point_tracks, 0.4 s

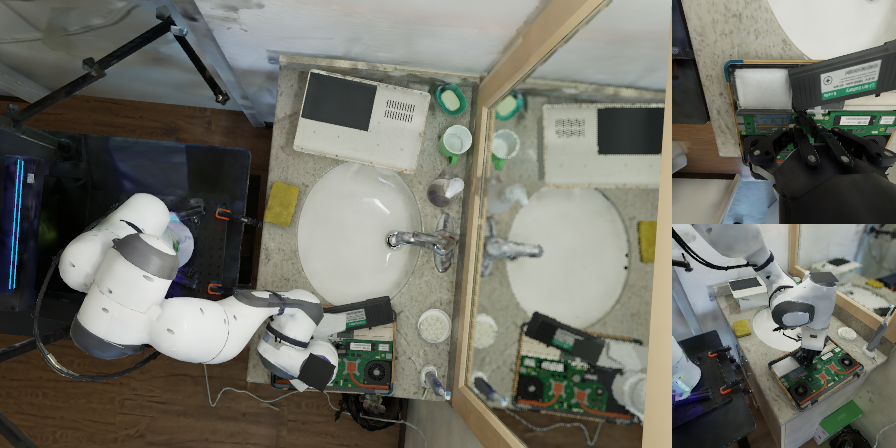R -38 323 1451, 0 6 100, 100 6 0, 19. Camera 1512, 0 -5 -100
0: (320.3, 352.5, 1.332)
1: (314.5, 344.0, 1.451)
2: (328.9, 344.9, 1.451)

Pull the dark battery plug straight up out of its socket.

0: (320.5, 352.4, 1.331)
1: (312.0, 343.6, 1.451)
2: (331.8, 344.8, 1.451)
